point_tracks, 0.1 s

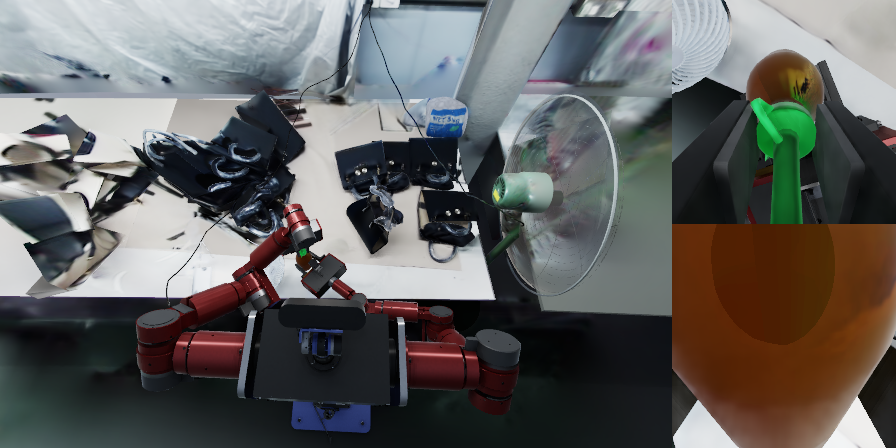R -115 141 1331, -70 -43 57, 68 -65 34, 60. L -120 93 1251, 0 47 89, 91 -37 19, 25. Camera 1424, 0 -46 -89
0: (327.2, 277.6, 1.262)
1: (297.9, 268.6, 1.317)
2: (313.0, 254.1, 1.345)
10: (298.8, 235.6, 1.145)
11: (308.0, 247.8, 1.255)
12: (296.2, 252.7, 1.247)

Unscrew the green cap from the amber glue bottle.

0: (327.3, 277.6, 1.262)
1: (301.8, 264.8, 1.324)
2: (309.2, 257.6, 1.338)
10: (298.3, 231.7, 1.118)
11: (304.6, 246.1, 1.226)
12: (299.2, 248.3, 1.222)
